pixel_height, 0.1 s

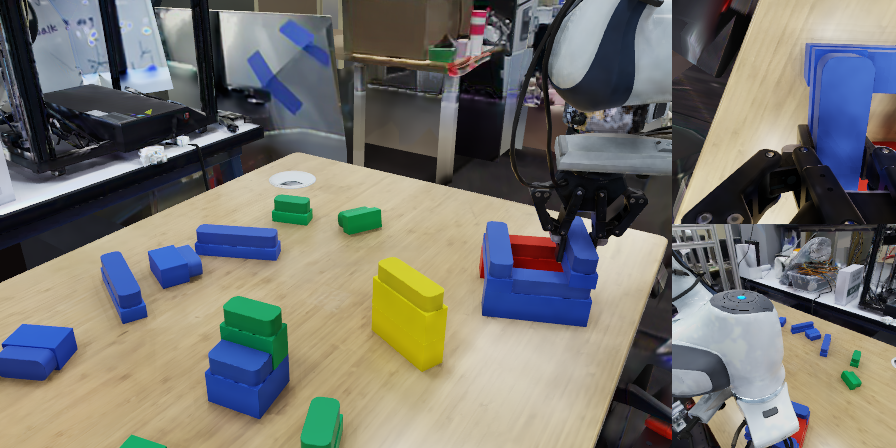R 309 361 662, 0 100 1, -98 0 18, 32. Camera 432, 0 44 90, 100 0 0

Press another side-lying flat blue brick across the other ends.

R572260058499501500468
